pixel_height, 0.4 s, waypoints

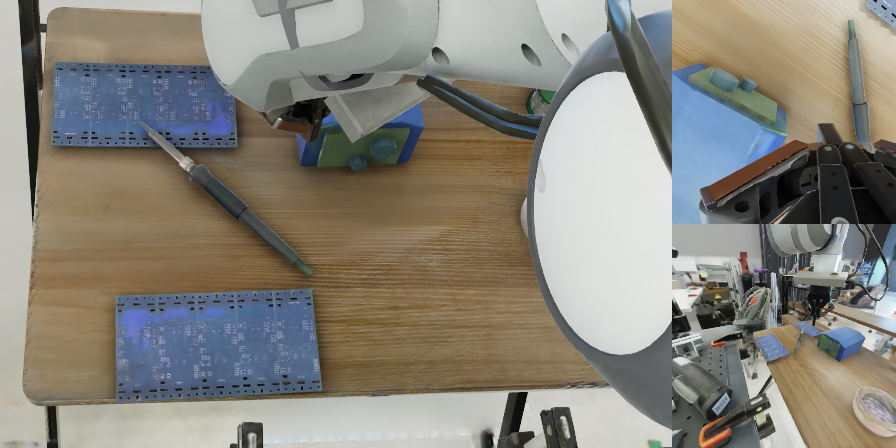R 99 733 486, 1 100 -2, -77 0 -64, 0. Camera 859, 15 87 46, 99 -17 0

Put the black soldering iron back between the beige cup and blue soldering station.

R285142105500494501540
